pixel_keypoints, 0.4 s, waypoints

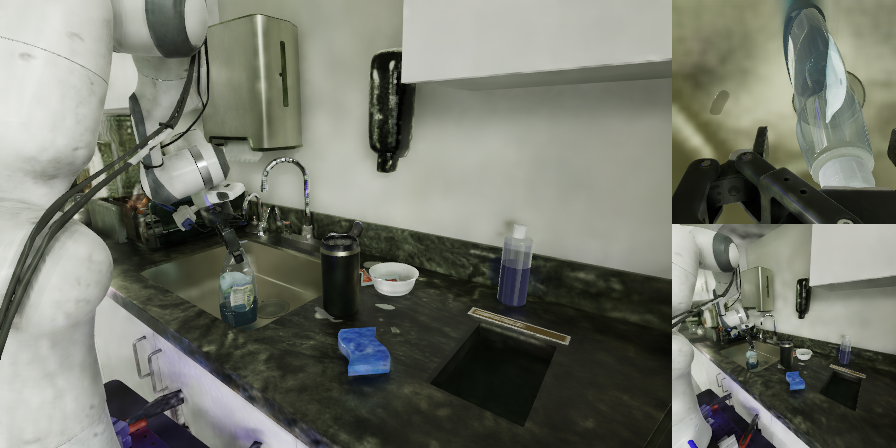R -271 93 993, 26 89 37, -47 -21 86, 86. Camera 401, -2 -96 -27

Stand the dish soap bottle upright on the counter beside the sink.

R386495507403555539400550475
